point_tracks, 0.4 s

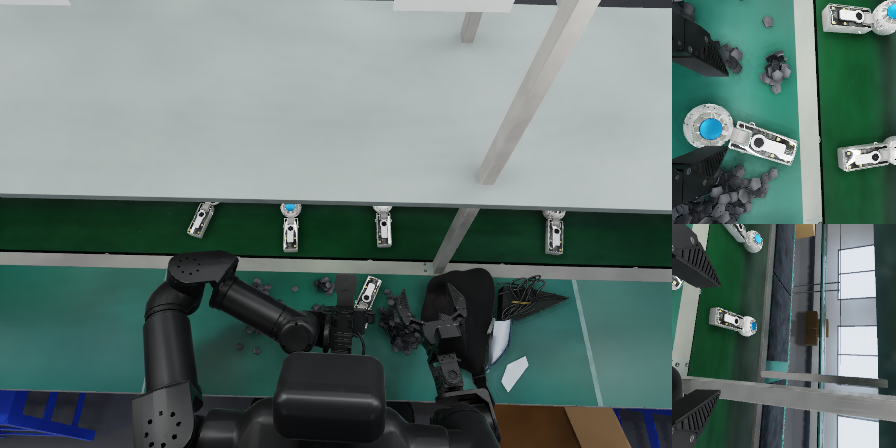R 224 151 1099, -13 -76 64, 99 -13 5, 108. L 34 235 1149, 3 7 100, 100 7 -3, 80. Camera 1224, 0 -42 -91
0: (436.8, 326.1, 1.022)
1: (399.1, 286.6, 1.096)
2: (448.3, 280.0, 1.102)
10: (348.8, 318.7, 1.029)
11: (367.5, 313.7, 1.147)
12: (329.9, 310.6, 1.150)

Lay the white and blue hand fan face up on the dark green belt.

10: (357.4, 306.9, 1.054)
11: (375.5, 306.9, 1.167)
12: (344.2, 297.8, 1.178)
